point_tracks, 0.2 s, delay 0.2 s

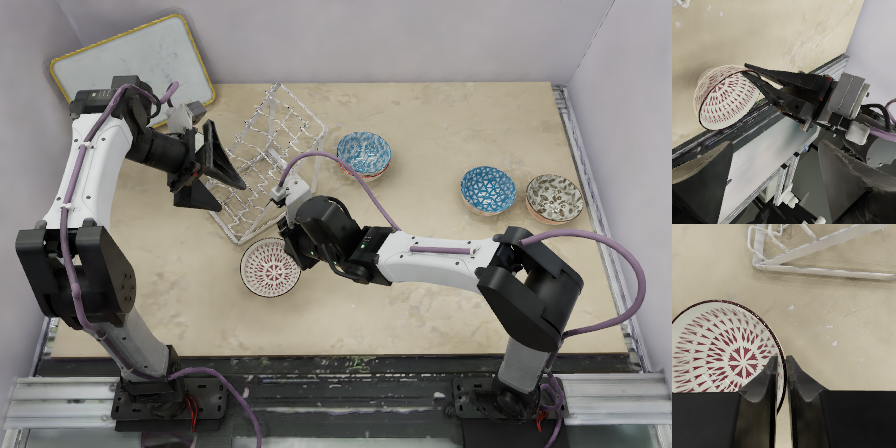R -89 42 961, -63 -15 76, 69 -56 46, 6. L -186 -54 857, 73 25 63, 67 -46 -58, 68. Camera 963, 1 -48 -87
0: (328.8, 259.2, 0.870)
1: (284.6, 250.2, 0.955)
2: (294.4, 242.3, 0.967)
10: (159.3, 169.2, 0.781)
11: (241.1, 178.5, 0.831)
12: (213.1, 204.6, 0.882)

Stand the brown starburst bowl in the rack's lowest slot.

0: (342.7, 254.4, 0.845)
1: (291.9, 236.3, 0.918)
2: (298.4, 227.8, 0.923)
10: (159.4, 169.2, 0.781)
11: (241.1, 178.5, 0.831)
12: (213.2, 204.5, 0.882)
